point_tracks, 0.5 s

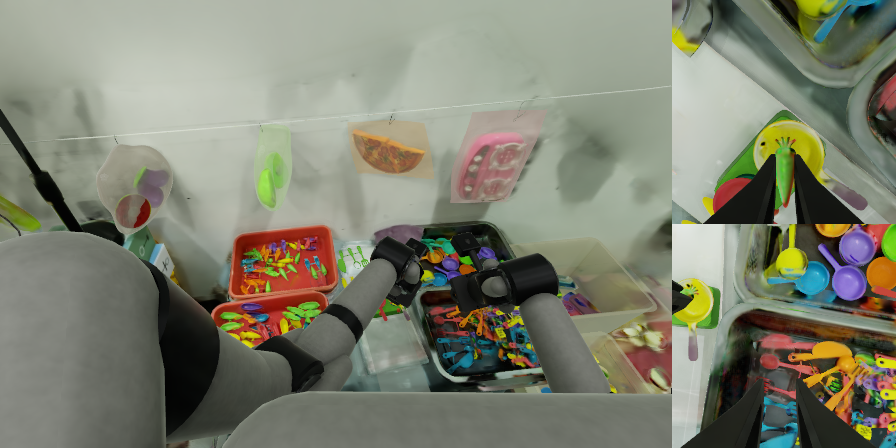R 262 149 708, -13 30 94, 96 -19 19, 21. L 143 164 788, 22 44 87, 80 43 -42, 11. Base. Camera 739, -1 -70 -71
0: (490.6, 286.7, 0.594)
1: (450.3, 295.9, 0.704)
2: (467.3, 291.5, 0.711)
10: (393.0, 278.0, 0.683)
11: (402.2, 296.6, 0.781)
12: (390.7, 289.9, 0.794)
base: (0.000, 0.000, 0.000)

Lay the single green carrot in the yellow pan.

0: (490.5, 286.7, 0.594)
1: (450.0, 296.1, 0.704)
2: (467.4, 291.5, 0.712)
10: (395.1, 277.3, 0.691)
11: (403.6, 295.7, 0.790)
12: (392.8, 289.4, 0.802)
